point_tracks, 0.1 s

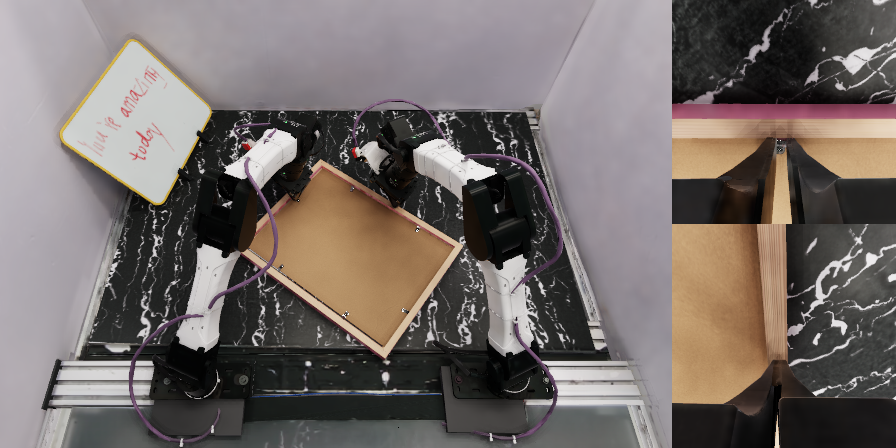R 144 -56 1106, -25 31 92, 61 -69 40, 0. L -109 -77 1128, -27 30 92, 59 -70 40, 8. Camera 957, 0 -51 -86
0: (413.1, 182.9, 0.996)
1: (391.2, 204.4, 1.102)
2: (395.7, 199.1, 1.110)
10: (302.7, 175.0, 1.018)
11: (297.0, 190.1, 1.134)
12: (289.9, 197.6, 1.122)

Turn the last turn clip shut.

0: (412.9, 183.8, 0.999)
1: (391.1, 205.9, 1.104)
2: (395.6, 200.7, 1.113)
10: (303.1, 174.8, 1.020)
11: (298.3, 188.6, 1.138)
12: (288.1, 200.9, 1.120)
